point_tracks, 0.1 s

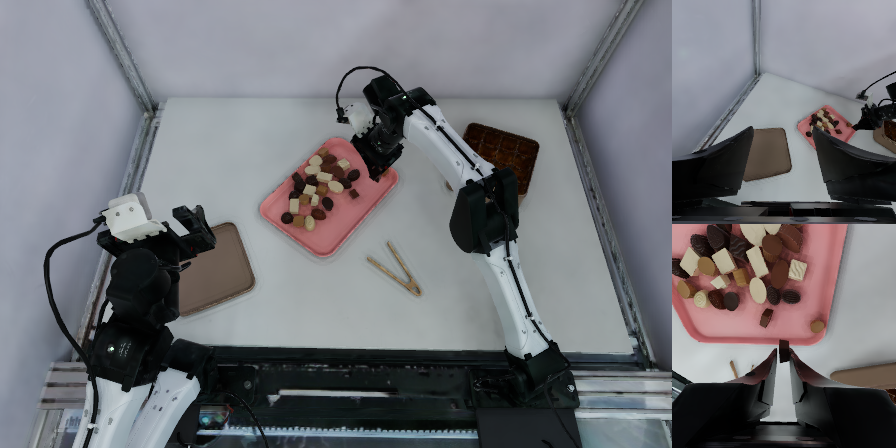R 90 -124 1061, -32 28 90, 63 -65 43, 14. L -275 -11 764, -20 -81 56, 95 -30 -8, 90. Camera 946, -1 -51 -86
0: (398.2, 148.0, 0.953)
1: (370.6, 174.8, 1.054)
2: (379.4, 165.9, 1.069)
10: (171.1, 280.7, 0.697)
11: (201.4, 207.7, 0.759)
12: (140.6, 227.4, 0.768)

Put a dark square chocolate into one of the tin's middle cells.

0: (443.8, 132.6, 0.922)
1: (410.2, 156.6, 1.026)
2: (414.9, 151.0, 1.034)
10: (171.1, 280.7, 0.697)
11: (201.4, 207.6, 0.759)
12: (140.6, 227.4, 0.768)
